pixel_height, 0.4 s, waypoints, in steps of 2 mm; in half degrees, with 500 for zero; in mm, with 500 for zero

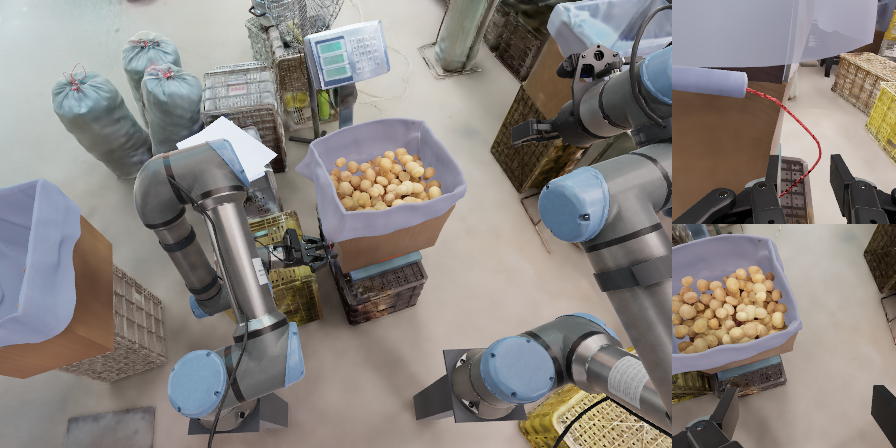R 368 553 494, -4 88 48, 100 2 5, 88. L -40 1126 546, 91 32 26, 31 -15 -94, 37. Camera 1754, -2 87 50, 100 3 0

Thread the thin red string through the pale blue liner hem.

L333252312506500502499
